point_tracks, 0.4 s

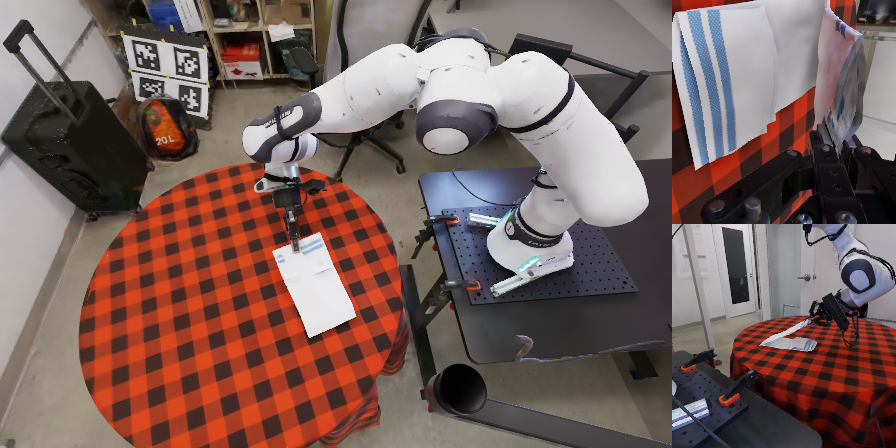R -108 68 878, 18 98 2, 19 -1 -98, 8. Camera 896, 0 -54 -84
0: (288.2, 205.2, 0.875)
1: (295.7, 248.7, 0.892)
2: (296.5, 249.4, 0.865)

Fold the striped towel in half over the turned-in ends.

0: (276.0, 245.5, 0.881)
1: (284.1, 289.9, 0.866)
2: (283.8, 289.7, 0.847)
